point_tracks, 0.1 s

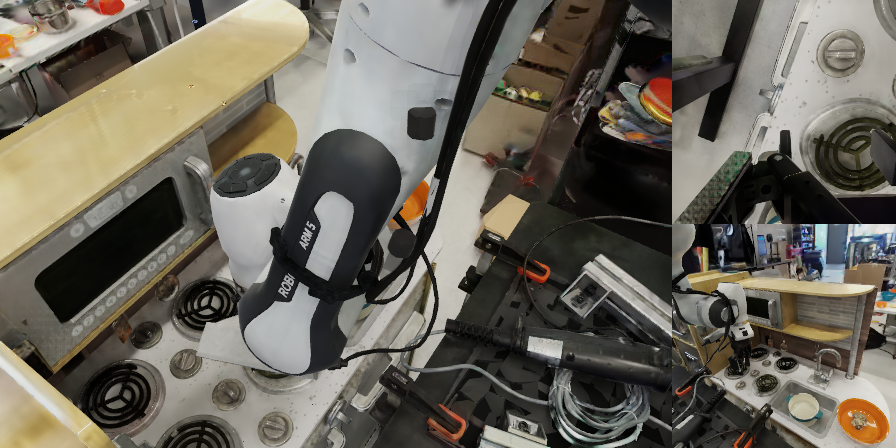R -59 191 735, 7 70 71, -97 -11 21, 60. Camera 867, 0 -67 -74
0: (281.3, 310.3, 0.650)
1: (321.4, 364.7, 0.727)
2: (266.8, 355.1, 0.744)

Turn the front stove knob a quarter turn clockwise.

0: (282.5, 309.4, 0.646)
1: (323.3, 362.9, 0.724)
2: (268.8, 353.9, 0.741)
